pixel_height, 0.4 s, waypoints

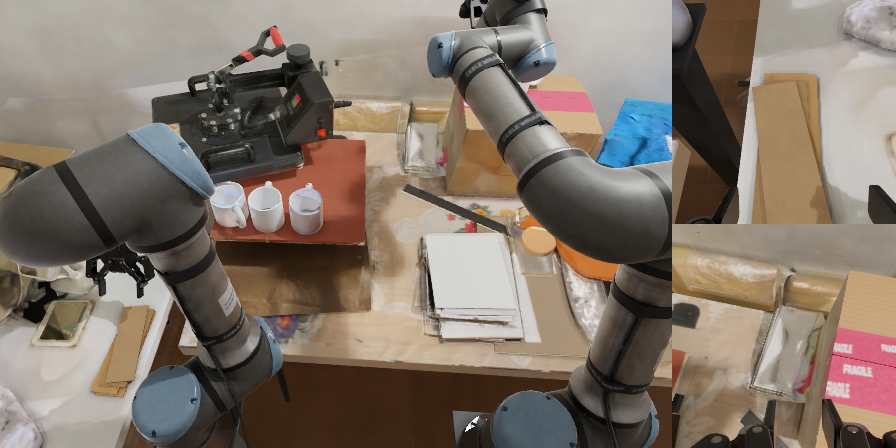R 310 595 942, -7 89 45, 99 -1 16, 34. L -507 893 503, -5 76 -65, -100 0 6, 87. Camera 968, 0 78 63, 100 0 0

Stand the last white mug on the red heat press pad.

R509053385498524500501
